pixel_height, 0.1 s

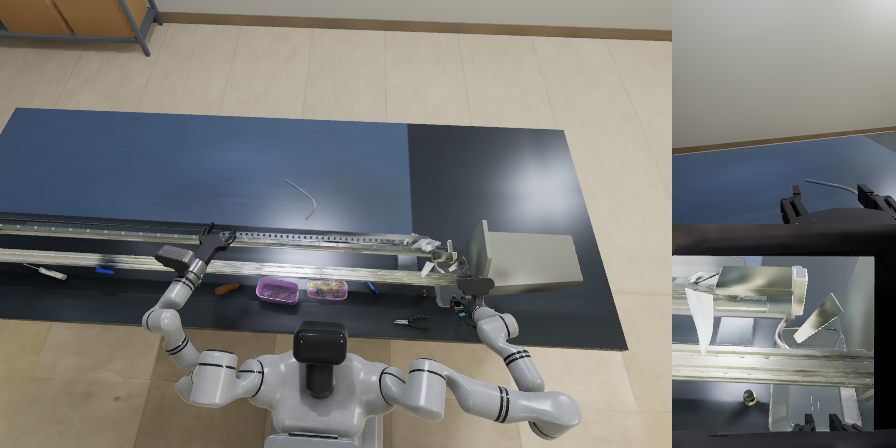R 409 1232 374, 1 88 48, 100 -1 -1, 21. L -345 1056 540, 28 27 92, 96 -2 -29, 66. Camera 1325, 0 88 47, 100 0 0

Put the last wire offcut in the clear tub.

R462304110499500499541
